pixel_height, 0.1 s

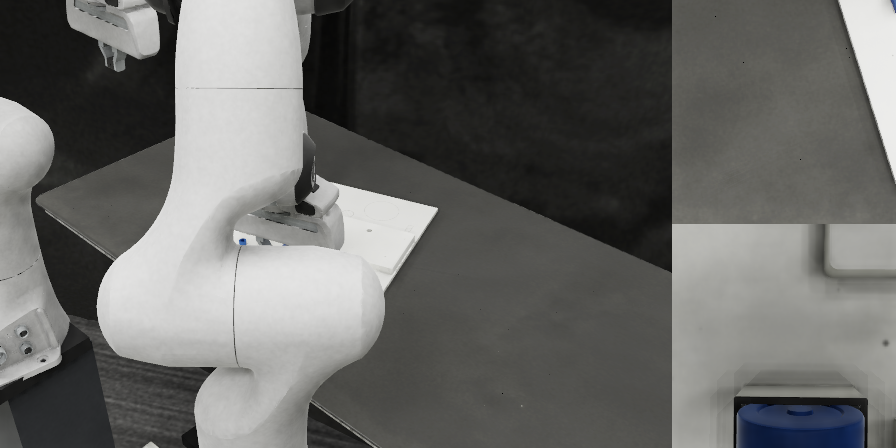R -86 796 1072, 0 100 0, 91 0 -42, 32. L -356 550 1263, -4 100 -3, 73 1 -68, 0. Camera 840, 0 57 82, 100 0 0

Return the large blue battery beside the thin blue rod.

R287236087500500500468
